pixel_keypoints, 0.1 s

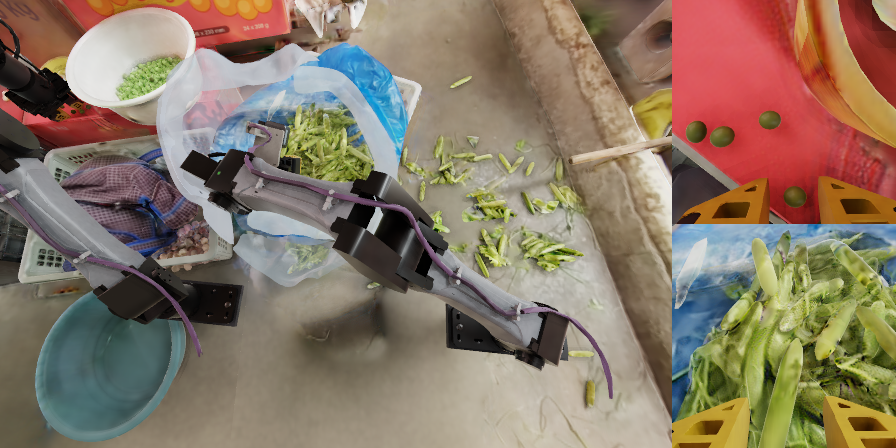R -114 -149 588, 28 -58 76, 95 28 -13, 33. L -646 -278 636, -22 4 97, 67 -72 18, 20. Camera 737, -5 -29 -96

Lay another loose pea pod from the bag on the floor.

R425440522439400520463409518 L188286496243320498226338496
